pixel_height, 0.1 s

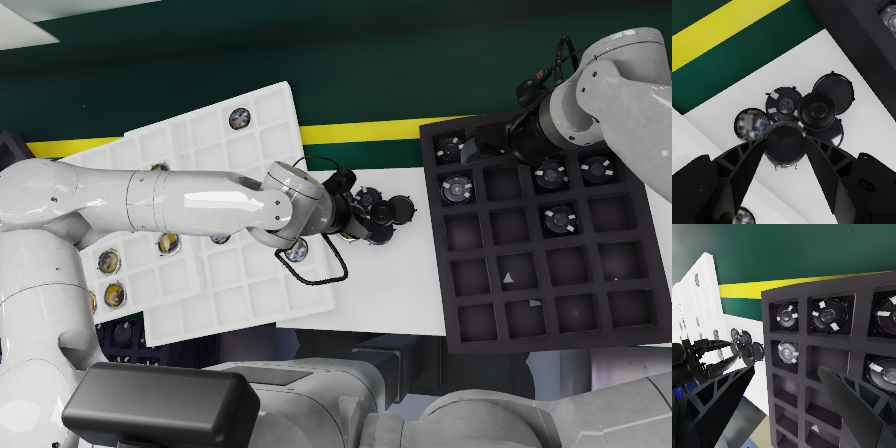R 40 751 214, -54 84 -4, 84 54 4, 75. L -202 829 157, 12 99 11, 83 -4 -55, 53. Camera 865, -26 95 17, 96 27 0

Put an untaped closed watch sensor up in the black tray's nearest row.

R489165114500500500501 L348213059508511483483
